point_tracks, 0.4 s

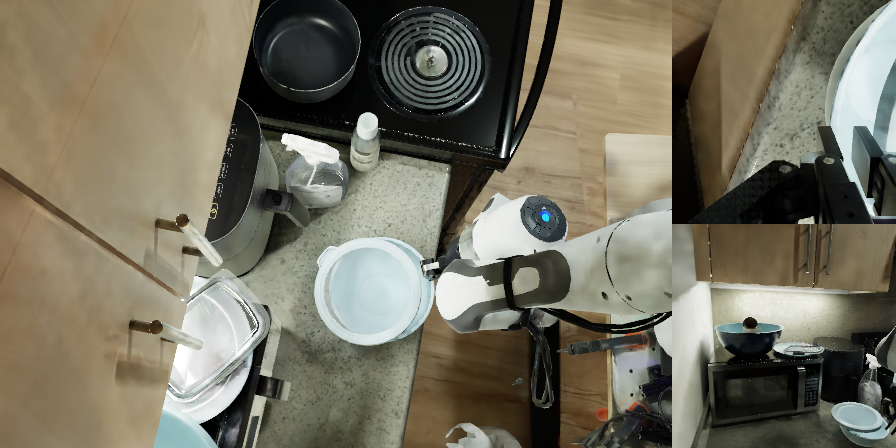R 174 84 1415, -31 27 91, -93 13 -35, 14. Camera 1508, -1 -22 -98
0: (469.0, 256.6, 1.306)
1: (446.1, 271.7, 1.421)
2: (428.4, 274.6, 1.409)

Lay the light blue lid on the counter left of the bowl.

0: (449.5, 249.2, 1.266)
1: (447.2, 260.0, 1.392)
2: (400.9, 274.7, 1.365)
